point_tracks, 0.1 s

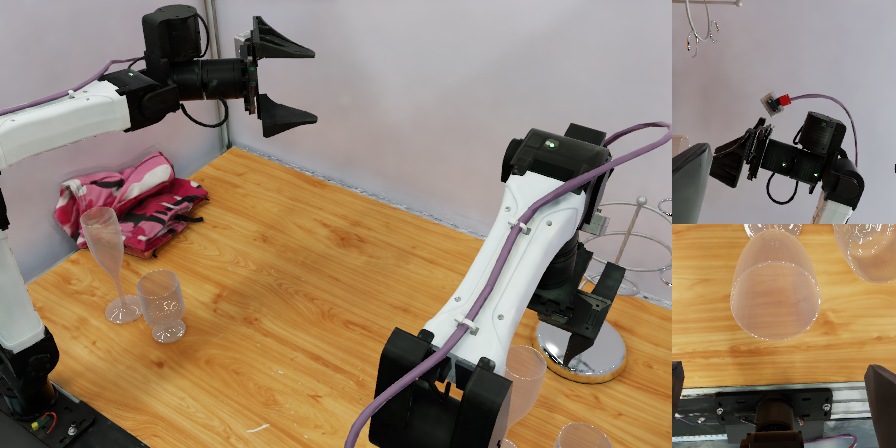R 223 128 728, 20 63 76, 82 32 -47, 92. L -42 -196 889, 99 -8 11, 1 -79 -61, 92. Camera 820, 0 -78 -62
0: (532.8, 275.9, 0.637)
1: (483.6, 315.8, 0.754)
2: (577.0, 354.4, 0.701)
10: (220.4, 89.6, 0.876)
11: (305.5, 46.9, 0.855)
12: (307.1, 120.5, 0.924)

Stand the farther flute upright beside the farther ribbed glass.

0: (531.0, 270.2, 0.634)
1: (480.5, 312.2, 0.751)
2: (575.4, 351.3, 0.697)
10: (220.4, 89.5, 0.876)
11: (305.5, 46.5, 0.855)
12: (307.1, 120.6, 0.924)
